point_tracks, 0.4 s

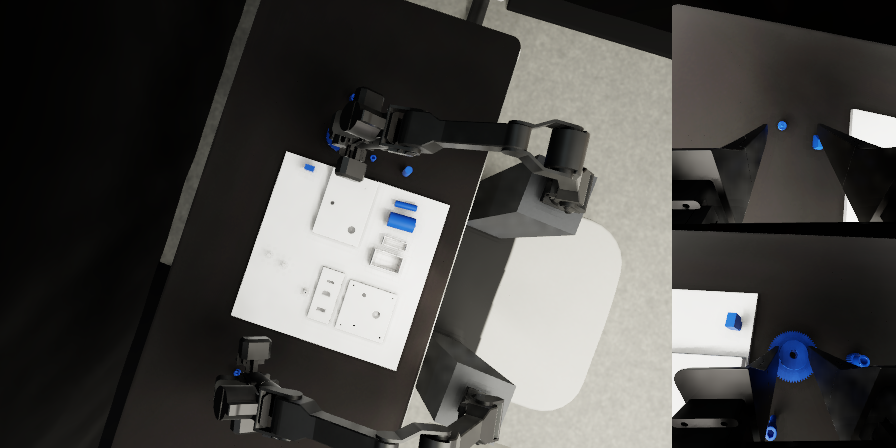R 11 -189 1154, -55 -11 83, 25 -97 4, 29. L -204 315 1124, -52 -5 85, 10 -99 1, 57. Camera 1196, 0 -4 -100
0: (374.8, 134.6, 1.055)
1: (338.0, 147.1, 1.154)
2: (343.8, 125.2, 1.155)
10: (261.6, 392.3, 1.022)
11: (240.6, 356.1, 1.124)
12: (236.7, 392.6, 1.124)

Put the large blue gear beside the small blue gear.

0: (384.3, 131.4, 1.066)
1: (347.5, 141.4, 1.165)
2: (352.7, 123.4, 1.166)
10: (261.6, 392.3, 1.022)
11: (240.6, 356.0, 1.124)
12: (236.8, 392.7, 1.124)
